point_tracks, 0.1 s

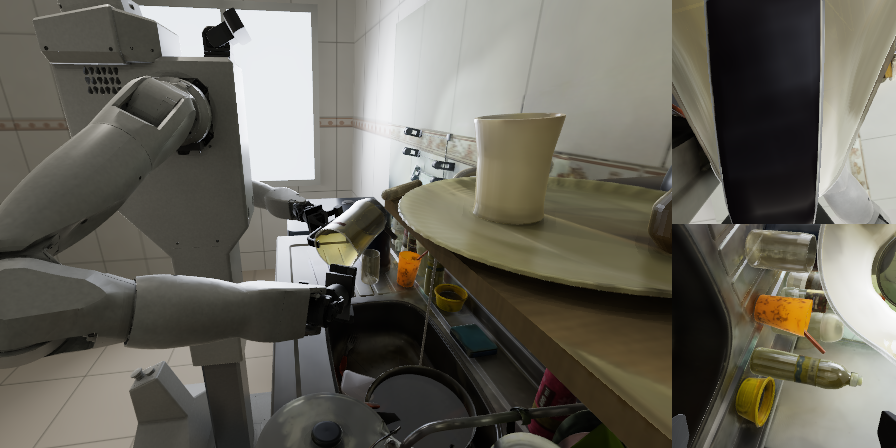R 34 167 841, 34 -1 94, 9 -100 -4, 89. L -32 17 1054, 43 33 -84, -18 -88 -44, 24. Camera 784, 0 -94 -34
0: (332.7, 299.1, 0.729)
1: (347.2, 309.5, 0.843)
2: (351.0, 267.7, 0.839)
10: (312.4, 217.6, 1.155)
11: (324.6, 223.3, 1.044)
12: (327.3, 235.2, 1.064)

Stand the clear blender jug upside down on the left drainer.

0: (334.8, 297.5, 0.730)
1: (345.9, 312.7, 0.842)
2: (352.2, 270.4, 0.846)
10: (307.5, 213.2, 1.177)
11: (320.2, 223.9, 1.075)
12: (321.8, 228.8, 1.085)
